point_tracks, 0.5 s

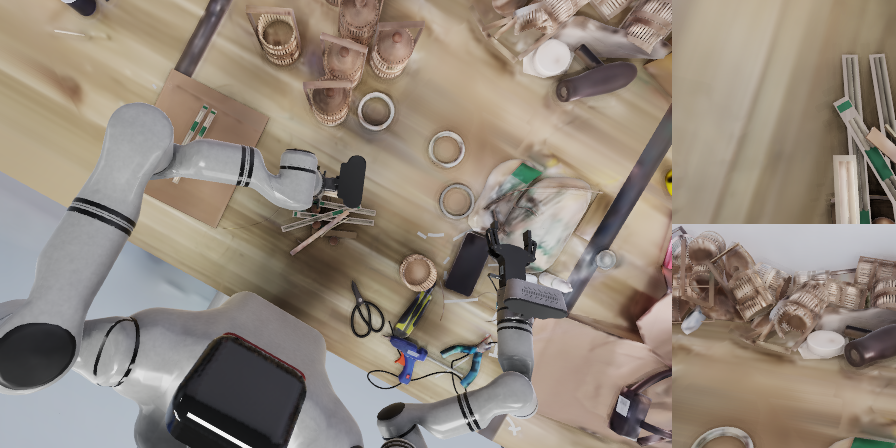R 372 18 766, 23 -81 53, 96 27 1, 66. L -39 -82 881, 6 -3 100, -20 98 4, 9. Camera 961, 0 6 -100
0: (512.6, 283.3, 0.702)
1: (491.5, 226.9, 0.766)
2: (530.0, 237.9, 0.766)
10: (314.3, 187.1, 0.762)
11: (318.8, 196.5, 0.882)
12: (321.2, 184.8, 0.881)

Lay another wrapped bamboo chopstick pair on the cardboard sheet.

10: (279.5, 177.0, 0.761)
11: (287.6, 186.7, 0.881)
12: (291.9, 179.8, 0.881)
